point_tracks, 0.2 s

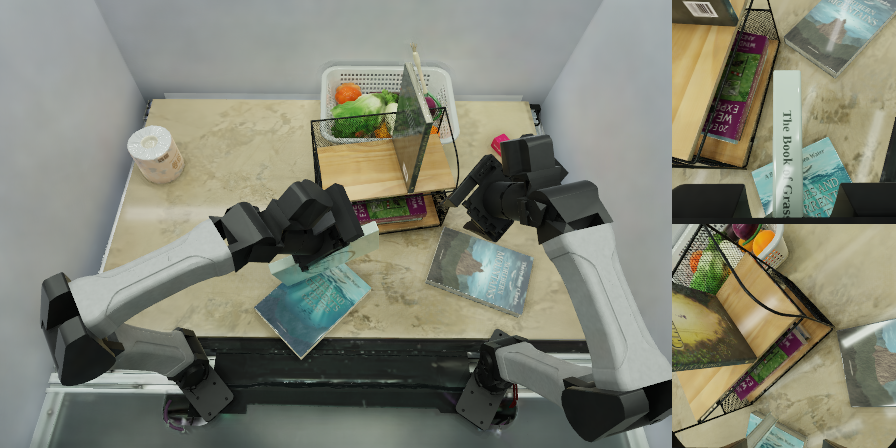R 218 -17 780, -17 -12 98, 73 65 21, 61. L -30 51 820, 52 7 85, 37 88 -30, 15. Camera 939, 1 -49 -87
0: (491.1, 222.2, 0.662)
1: (441.2, 200.0, 0.771)
2: (471.2, 229.0, 0.788)
10: (280.1, 249.3, 0.718)
11: (323.3, 259.1, 0.815)
12: (316.7, 242.5, 0.825)

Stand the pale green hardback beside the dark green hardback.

0: (476.9, 218.2, 0.646)
1: (425.8, 199.9, 0.755)
2: (446.7, 239.1, 0.766)
10: (312.1, 241.6, 0.721)
11: (351.0, 240.3, 0.820)
12: (347.7, 230.4, 0.822)
